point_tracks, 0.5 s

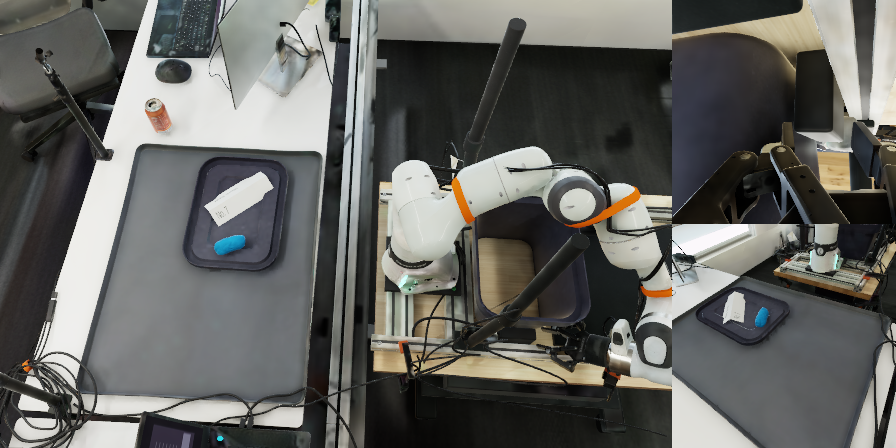R 556 307 1428, -75 -8 65, -40 84 -36, 46. Camera 1478, 0 -45 -89
0: (590.9, 348.9, 1.350)
1: (546.5, 327.1, 1.440)
2: (540.0, 349.7, 1.416)

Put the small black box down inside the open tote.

0: (579.8, 346.7, 1.364)
1: (536.7, 325.2, 1.454)
2: (530.2, 347.8, 1.432)
